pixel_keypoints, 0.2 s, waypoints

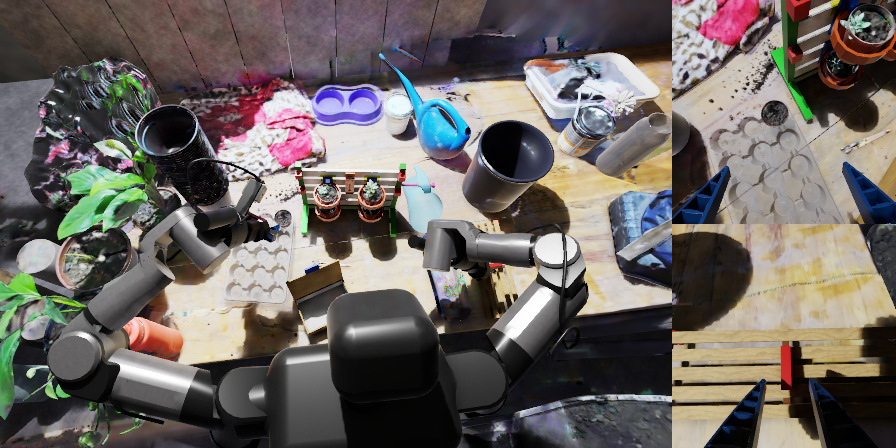R 446 116 1099, 72 22 66, 8 92 -39, 36. L -192 -9 973, 26 -16 95, 90 40 -18, 87. Camera 1137, -2 -39 -92

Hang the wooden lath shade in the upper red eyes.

R632549500649548498654571502 L384513497429515495393487499
